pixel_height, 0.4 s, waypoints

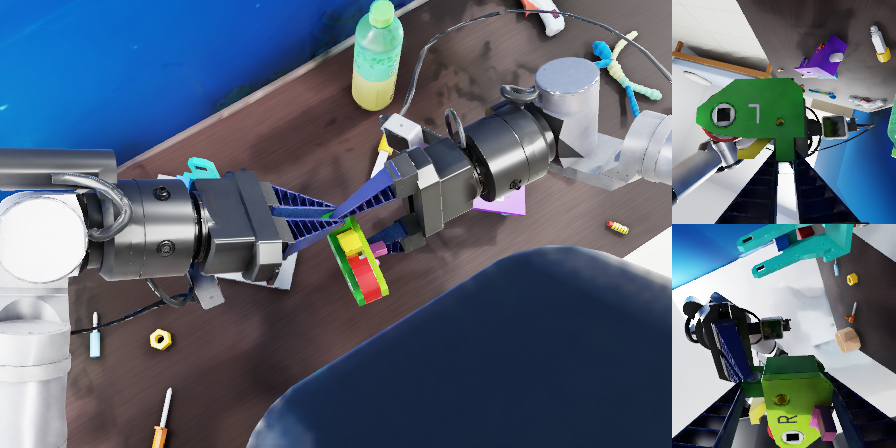R 9 668 191, -92 4 -40, 17 94 -28, 76. L -3 634 199, 86 49 17, -35 32 88, 16. Camera 878, 0 96 29, 100 0 0

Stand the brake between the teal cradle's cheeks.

R344236209500500500517 L333220242499501500484
